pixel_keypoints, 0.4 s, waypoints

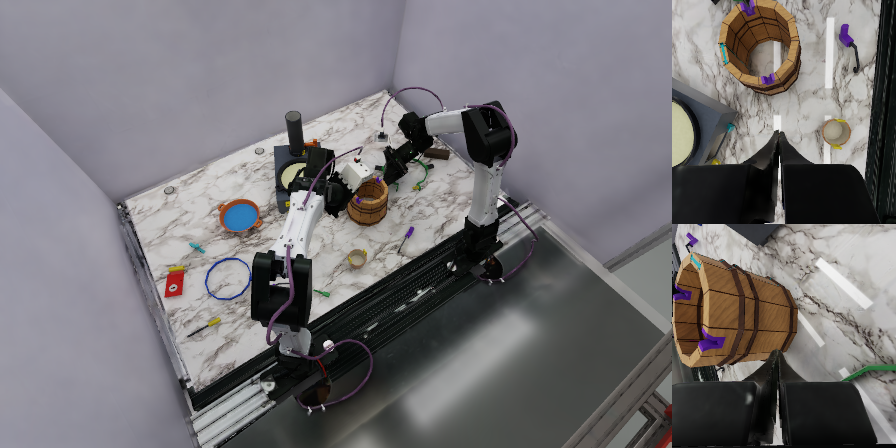R 157 -141 1128, -80 55 24, 5 -34 94, 0. L 25 -53 947, 56 -1 83, 58 72 -38, 0. Camera 940, 0 -53 -85

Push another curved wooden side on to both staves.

R578405500547438500547436500 L490479576515484569511477569
